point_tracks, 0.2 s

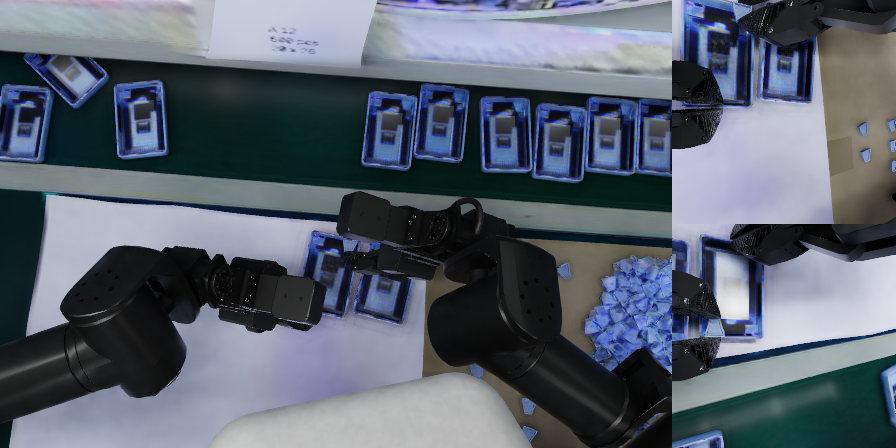R 22 31 929, -49 5 87, 20 -96 17, 17. L -28 120 924, 52 26 81, -21 96 -17, 2. Camera 953, 0 -17 -98
0: (402.0, 244.0, 0.825)
1: (349.4, 259.2, 0.926)
2: (354.8, 233.0, 0.933)
10: (262.4, 296.2, 0.826)
11: (313.9, 319.0, 0.922)
12: (317.3, 303.5, 0.926)

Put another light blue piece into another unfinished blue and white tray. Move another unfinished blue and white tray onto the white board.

0: (402.1, 244.0, 0.825)
1: (348.5, 263.7, 0.925)
2: (355.8, 228.5, 0.934)
10: (262.3, 296.0, 0.826)
11: (314.0, 318.4, 0.922)
12: (317.1, 304.1, 0.925)
